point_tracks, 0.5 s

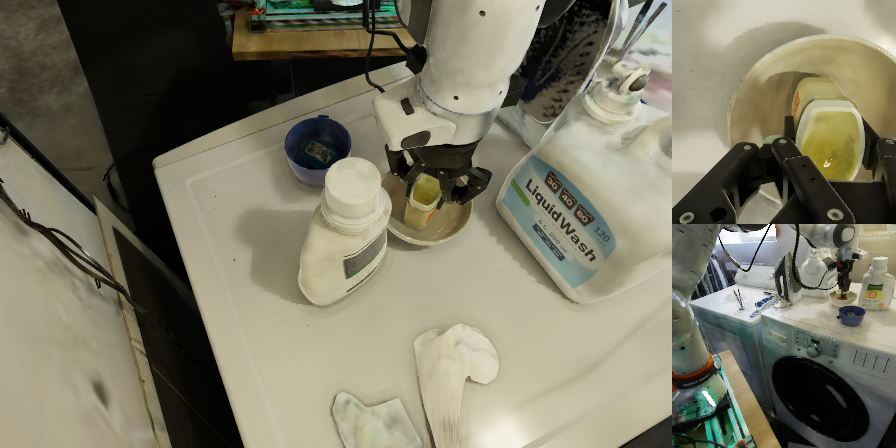R 131 -41 627, 1 47 88, 87 43 -24, 42. Camera 595, -1 -46 -89
0: (443.1, 143.7, 0.520)
1: (406.3, 187.0, 0.634)
2: (445.8, 204.6, 0.619)

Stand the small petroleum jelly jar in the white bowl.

0: (443.4, 144.3, 0.520)
1: (394.5, 182.2, 0.638)
2: (458.9, 210.9, 0.614)
